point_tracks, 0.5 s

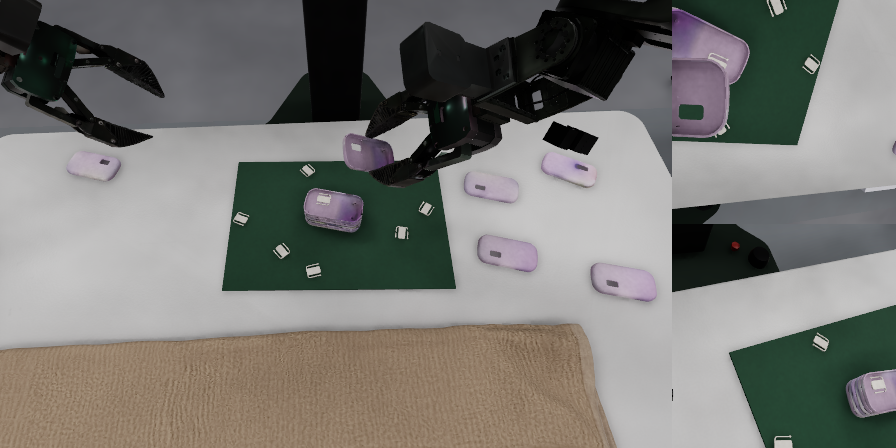R -258 -153 568, 61 22 76, -23 97 -10, 59. L 49 -92 526, -59 17 79, -8 -98 15, 46. Camera 559, -1 -47 -88
0: (59.3, 73.6, 0.477)
1: (162.7, 90.4, 0.572)
2: (147.6, 142.5, 0.564)
10: (447.4, 119.5, 0.431)
11: (371.1, 130.0, 0.531)
12: (375.8, 178.2, 0.521)

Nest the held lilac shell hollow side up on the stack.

0: (32.9, 76.8, 0.488)
1: (129.3, 102.5, 0.599)
2: (111.4, 150.8, 0.582)
10: (423.5, 130.1, 0.433)
11: (369.4, 152.4, 0.546)
12: (370.8, 190.7, 0.530)
